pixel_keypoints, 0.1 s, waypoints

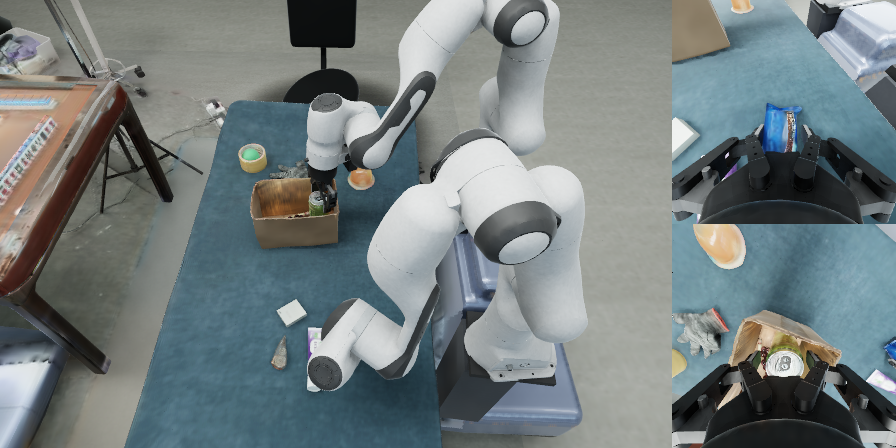R -43 -69 1263, -7 63 77, 43 72 -54, 72. L 56 275 1146, 23 -1 97, 93 29 -22, 55. Camera 1101, 0 -61 -79

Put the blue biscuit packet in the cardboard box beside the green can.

R487402475479435476492466479 L513672484528657490516650482
